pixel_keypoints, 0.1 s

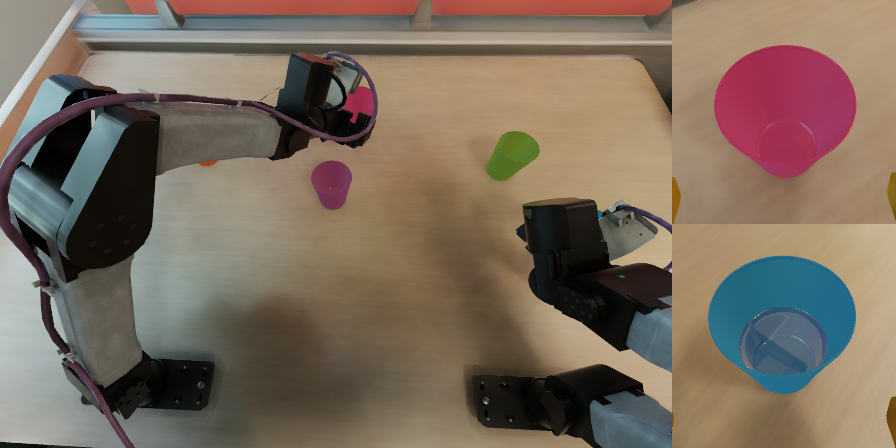R 394 37 484, 68 -19 70, 57 75 -34, 93. L 20 -232 612, 46 -40 79, 84 48 -24, 93. Camera 549, -2 -41 -91

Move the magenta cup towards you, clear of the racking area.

R725565500 L486345540536351535492322533
